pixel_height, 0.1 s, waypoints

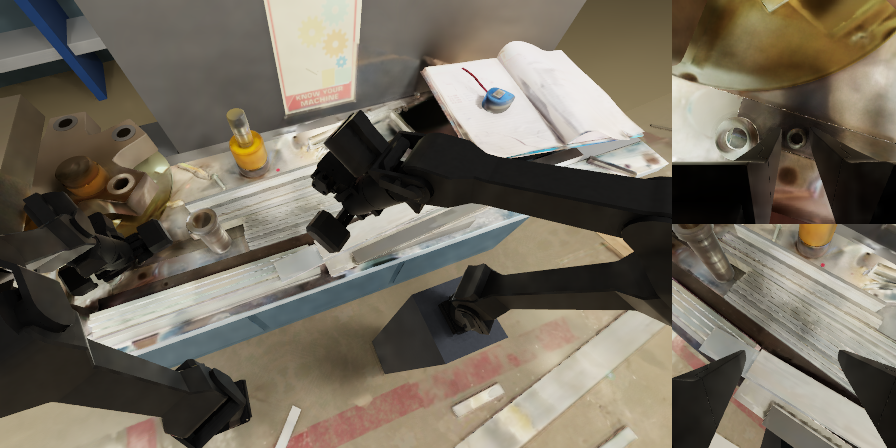R -6 454 287, -46 83 31, 55 -1 84, 86. L -441 583 236, -22 93 28, 80 0 60, 25. Camera 597, 0 87 49, 100 0 0

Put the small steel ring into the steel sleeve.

R334208143500498500501 L136260014499500501491
